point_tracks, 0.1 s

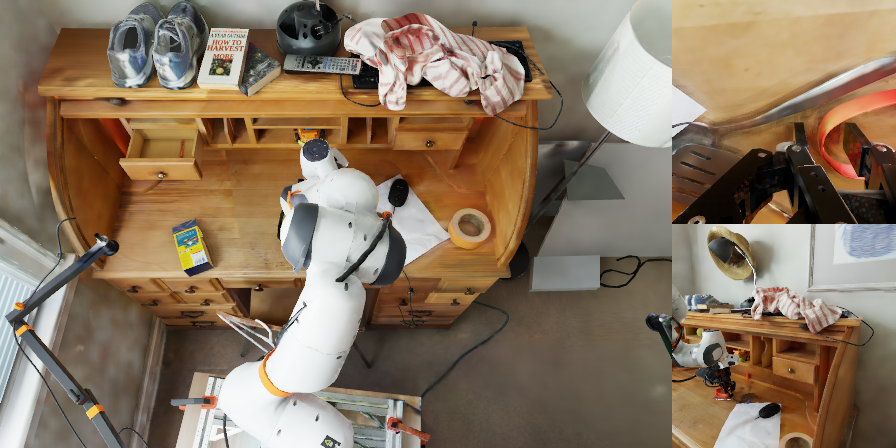R -49 -96 1392, 0 25 97, -99 -11 3, 34. Camera 1218, 0 -45 -89
0: (319.5, 181.2, 1.276)
1: (329.1, 195.1, 1.391)
2: (312.5, 193.3, 1.392)

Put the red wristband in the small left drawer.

0: (319.3, 180.9, 1.279)
1: (324.7, 193.4, 1.395)
2: (318.6, 192.9, 1.396)
